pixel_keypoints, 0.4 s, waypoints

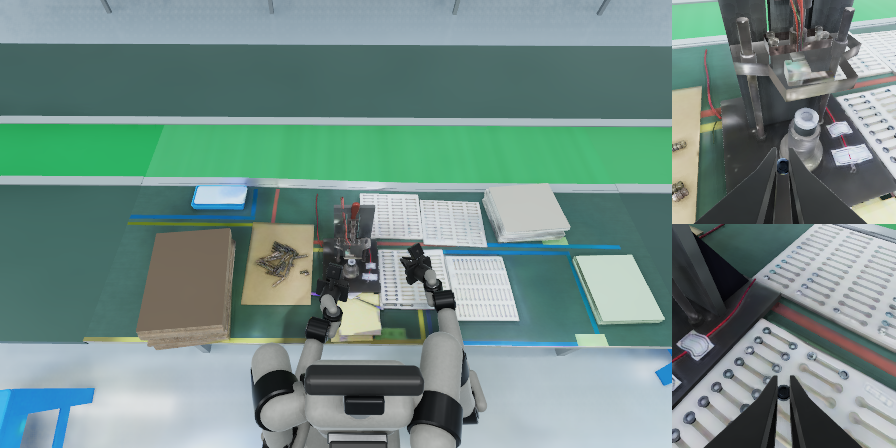R 242 131 1302, -48 -34 81, 83 -46 30, 8. L 12 162 1204, 27 -55 79, 96 23 -17, 8. Camera 1238, 0 -53 -85

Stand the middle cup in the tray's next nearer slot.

R587568529564549528567545525 L500602515514566513510564512
